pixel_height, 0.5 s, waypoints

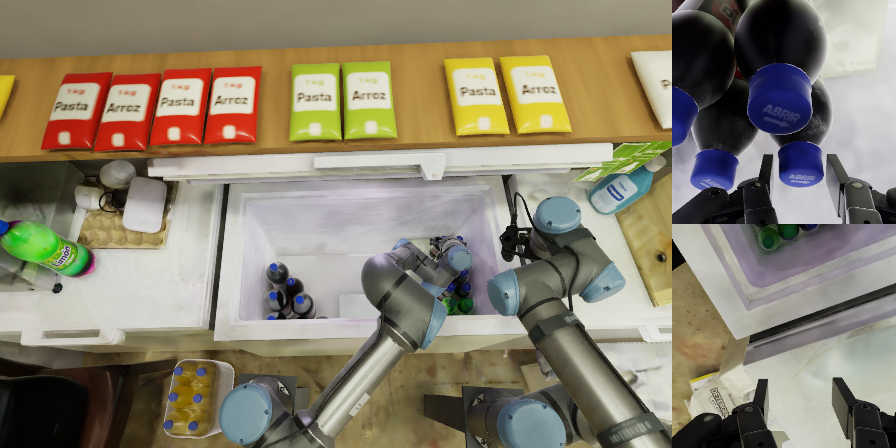R 491 949 260, 31 94 -11, 34 0 94, 46. L 391 1436 537, 8 84 53, -99 0 15, 38. Camera 1634, -3 92 39, 100 3 0

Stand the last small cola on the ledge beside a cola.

R541274685500500500501 L445238217499500500508
